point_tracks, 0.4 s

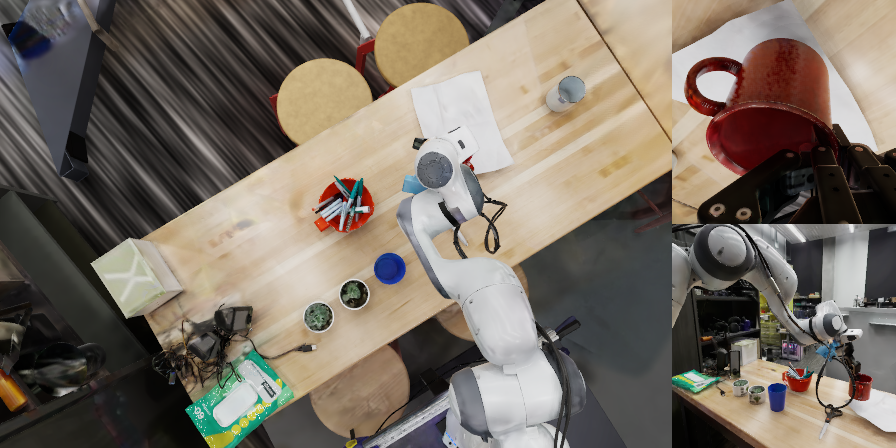R 264 -198 1324, 22 -28 93, -95 -28 15, 9. Camera 1439, 0 -9 -100
0: (438.8, 152.4, 1.212)
1: (446.4, 146.7, 1.322)
2: (435.3, 143.8, 1.326)

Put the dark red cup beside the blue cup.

0: (431.3, 176.5, 1.197)
1: (439.5, 169.1, 1.307)
2: (431.9, 166.3, 1.310)
